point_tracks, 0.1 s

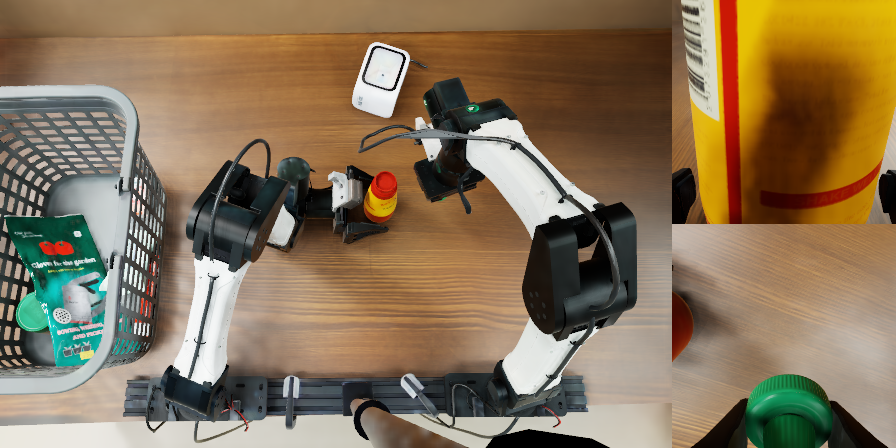R 188 -62 879, 0 27 96, 94 -32 9, 41. L 86 -35 933, 100 3 9, 0 94 -33, 87. Camera 908, 0 -31 -95
0: (455.1, 163.9, 0.764)
1: (424.1, 195.2, 0.876)
2: (455.1, 184.5, 0.882)
10: (318.4, 203.5, 0.921)
11: (381.4, 232.3, 0.915)
12: (379.8, 180.3, 0.950)

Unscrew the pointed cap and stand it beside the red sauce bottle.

0: (451.0, 175.9, 0.808)
1: (425.0, 206.3, 0.919)
2: (448.9, 197.8, 0.924)
10: (318.7, 202.4, 0.918)
11: (382.0, 231.3, 0.912)
12: (380.3, 178.9, 0.947)
